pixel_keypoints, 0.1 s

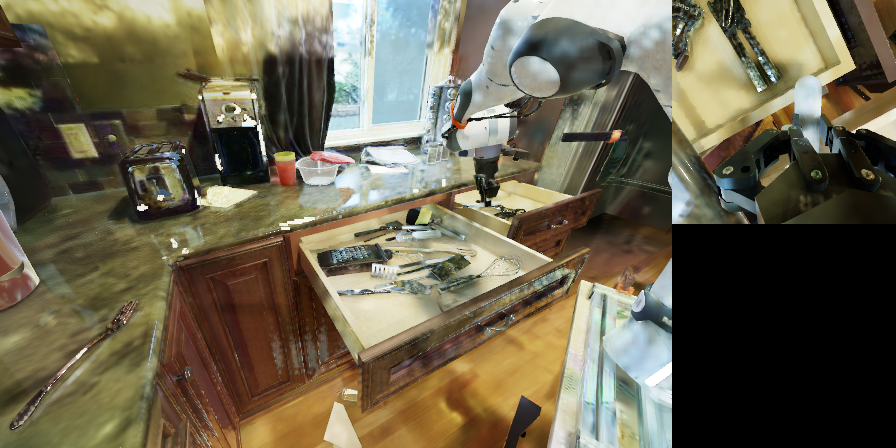R 531 -78 889, 25 87 42, -5 45 -89, 26. Camera 336, -3 -88 -48

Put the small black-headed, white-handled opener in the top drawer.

R653416529651462514654465541
